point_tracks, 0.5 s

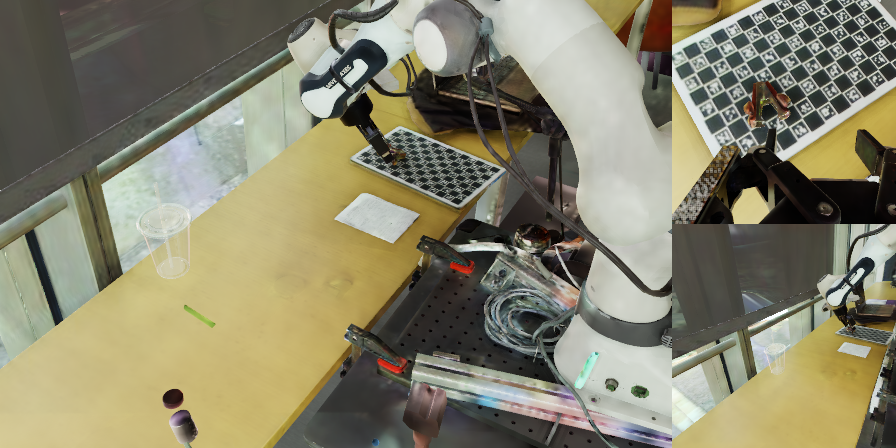R 105 -159 1598, 50 60 63, 30 56 -77, 73. Camera 936, 0 -78 -62
0: (357.2, 113.2, 1.523)
1: (376.7, 141.0, 1.634)
2: (391.5, 161.6, 1.562)

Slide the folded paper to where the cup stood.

0: (372.6, 117.1, 1.504)
1: (392.3, 157.5, 1.597)
2: (384.4, 178.3, 1.523)
